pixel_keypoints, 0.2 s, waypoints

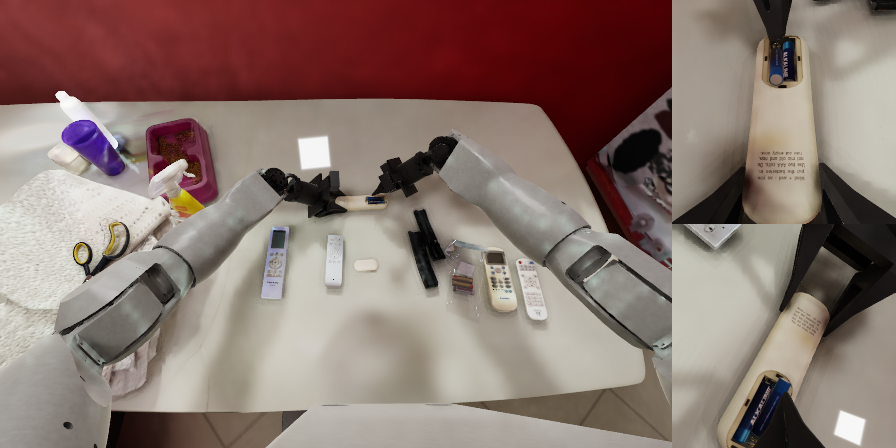R 107 -83 878, -68 40 61, -48 -88 5, 0. L 16 -58 913, 82 18 54, 5 92 -39, 44. Base. Head 0 64. Camera 810, 0 -43 -90

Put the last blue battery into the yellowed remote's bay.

R576418494543457499538449497 L468454499507474509505464491 B500500500 E500500
